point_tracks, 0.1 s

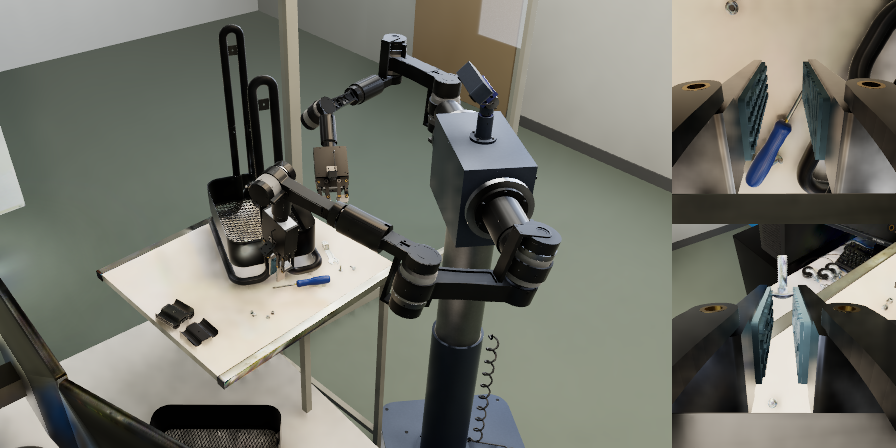R -3 -19 1913, 7 92 -38, -100 5 -7, 11. L -154 126 1848, -10 69 71, -65 -59 48, 20. Camera 1251, 0 -83 -56
0: (331.8, 177.1, 1.958)
1: (340.7, 216.7, 1.914)
2: (329.2, 217.3, 1.912)
10: (279.0, 241.2, 1.763)
11: (272.3, 267.7, 1.858)
12: (281.7, 277.2, 1.838)

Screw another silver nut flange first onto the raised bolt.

0: (331.7, 177.1, 1.958)
1: (338.6, 216.8, 1.913)
2: (331.2, 217.2, 1.912)
10: (272.9, 254.0, 1.775)
11: (266.7, 283.4, 1.862)
12: (277.9, 291.7, 1.842)
